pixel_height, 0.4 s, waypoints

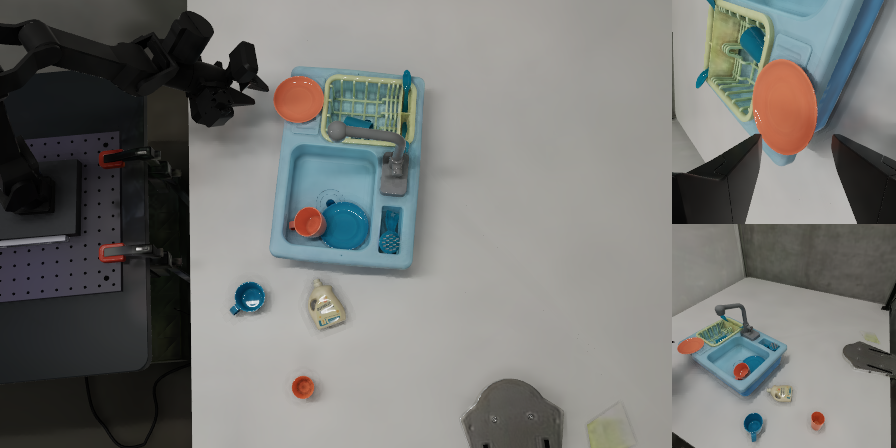R -154 1044 503, 74 67 6, -64 73 -22, 42. Camera 1207, -1 97 24, 100 1 0

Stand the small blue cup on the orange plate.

R300091158455473506499
